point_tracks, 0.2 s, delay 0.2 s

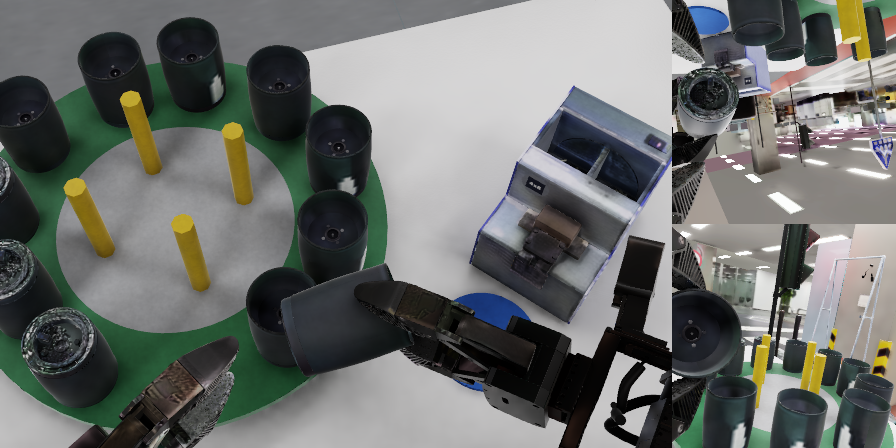R 21 67 688, -87 -32 38, 23 42 88, 69. L -68 99 656, 69 -61 39, 12 -43 -89, 87. Camera 838, 0 -50 -87
0: (502.4, 363.4, 0.643)
1: (350.9, 287.5, 0.649)
2: (372.9, 324.8, 0.727)
10: (125.8, 463.5, 0.610)
11: (250.3, 329.6, 0.609)
12: (246.5, 371.0, 0.704)

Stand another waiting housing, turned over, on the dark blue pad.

0: (557.5, 326.4, 0.639)
1: (401.2, 280.1, 0.675)
2: (434.0, 293.9, 0.731)
10: (75.5, 386.8, 0.622)
11: (226.7, 289.3, 0.624)
12: (197.5, 310.2, 0.721)
